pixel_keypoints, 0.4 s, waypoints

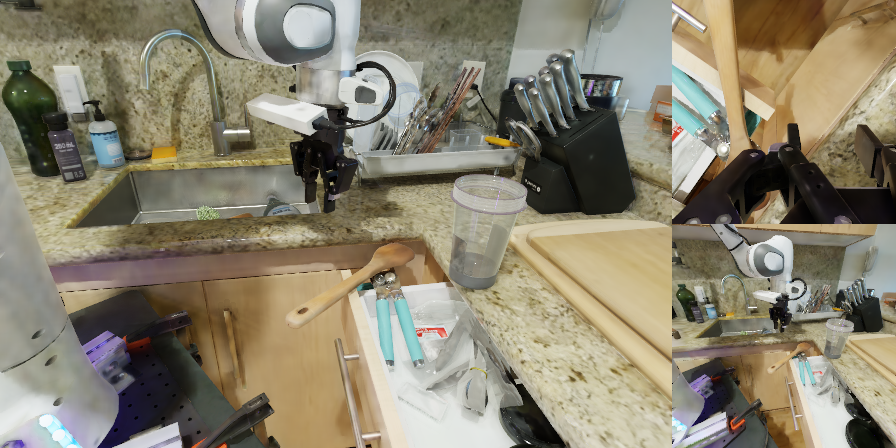R -28 -39 657, -6 88 47, -70 -38 61, 46. Camera 359, 1 -89 -46

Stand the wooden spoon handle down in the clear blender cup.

R523391500536502498505482500
